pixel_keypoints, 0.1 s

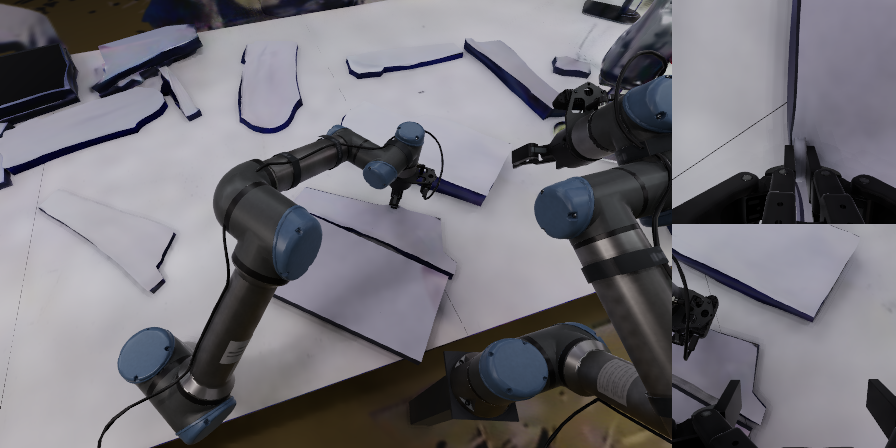R 432 -129 763, 0 9 100, 100 2 0, 88. L 195 -66 1165, 1 55 84, -31 80 -52, 9. Camera 985, -1 -55 -84

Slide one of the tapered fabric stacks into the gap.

L563437498557476501559468496
